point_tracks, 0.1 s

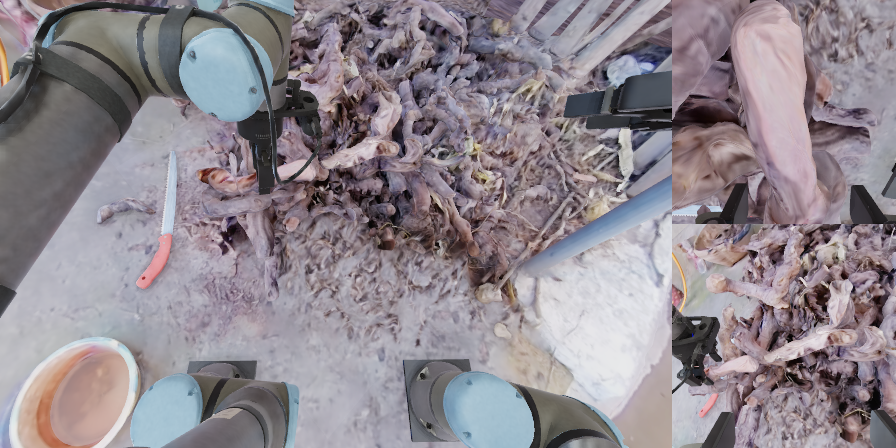R 279 -127 317, -59 -20 78, 80 -7 59, 88. L -152 -93 556, -20 58 79, 30 80 -52, 69. Camera 803, 1 -45 -89
0: (764.6, 97.5, 0.223)
1: (561.8, 105.9, 0.285)
2: (588.3, 121.7, 0.349)
10: (260.3, 127.6, 0.461)
11: (265.1, 194.6, 0.533)
12: (258.3, 163.3, 0.579)

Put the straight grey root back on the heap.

0: (764.0, 97.9, 0.223)
1: (561.6, 106.1, 0.285)
2: (588.1, 121.8, 0.349)
10: (260.2, 119.4, 0.450)
11: (265.2, 189.0, 0.521)
12: (258.1, 157.5, 0.567)
